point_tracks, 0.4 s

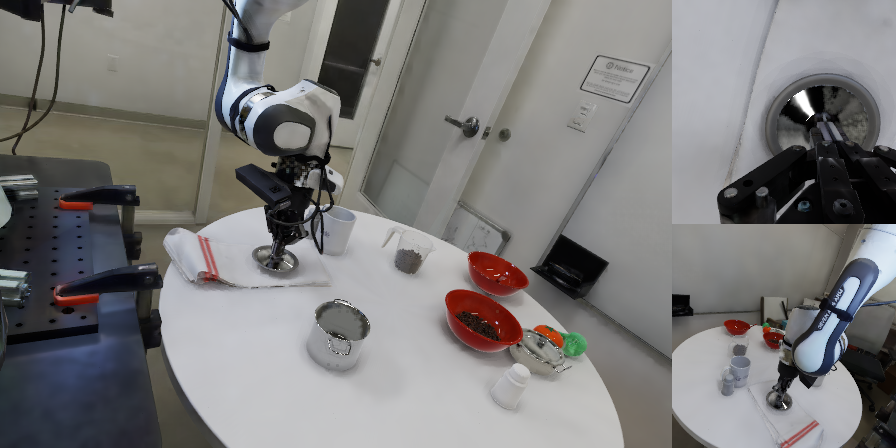R -122 58 837, -29 87 40, -65 -48 59, 2. Camera 476, 28 -86 -42
0: (291.4, 200.3, 0.789)
1: (280.3, 254.6, 0.830)
2: (274.3, 249.1, 0.843)

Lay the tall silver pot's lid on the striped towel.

0: (290.7, 204.1, 0.797)
1: (285.3, 262.2, 0.830)
2: (269.7, 247.0, 0.865)
